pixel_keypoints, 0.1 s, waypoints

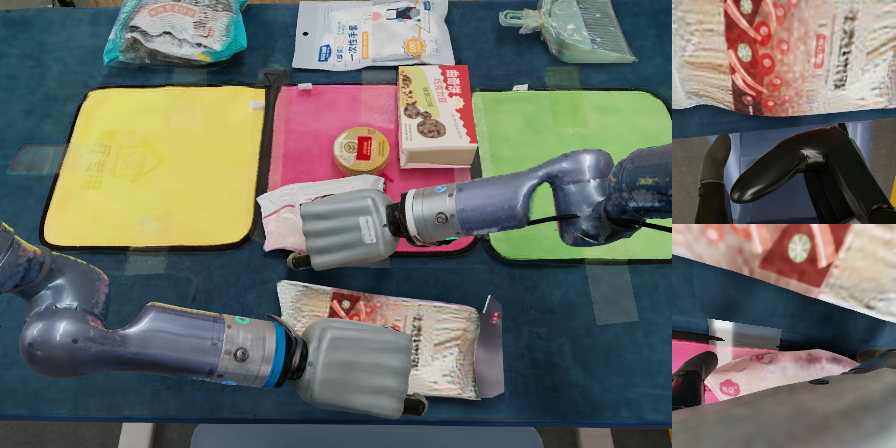R 8 25 777, -1 21 98, -99 13 -3, 104, tips 4 67 145, 4 161 145, -14 84 91, -31 83 84, -45 82 69. L 27 173 643, 4 55 83, 99 8 -10, 96, tips 11 67 140, 21 154 143, 32 81 98, 42 80 77, 56 83 63. Camera 695, -3 -52 -85

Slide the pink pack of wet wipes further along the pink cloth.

R500495504548514503452527506 L525678500584754500469735500t500501500i500499500
